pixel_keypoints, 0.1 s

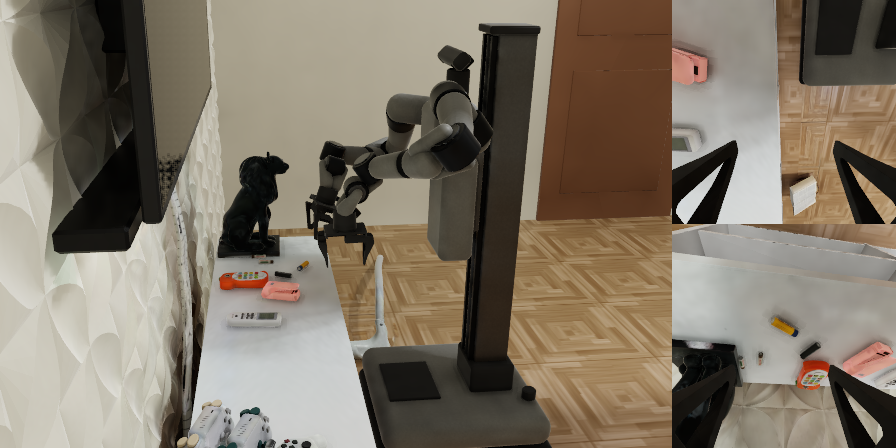R -62 19 2024, -33 91 24, 23 33 -92, 89. L 24 94 1775, 2 93 36, 100 -6 8, 89. Camera 823, 0 -94 -34

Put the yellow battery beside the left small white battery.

R491454500475502499481521502 L509489500530554500489558500
